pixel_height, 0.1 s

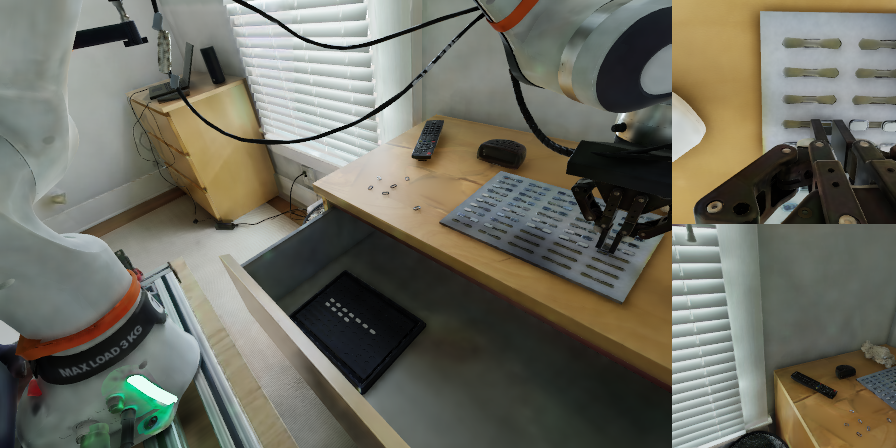R 348 378 368, 0 100 1, -66 0 75, 12. Camera 407, -10 60 79, 99 16 0

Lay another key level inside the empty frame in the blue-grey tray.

R608241029499500500501
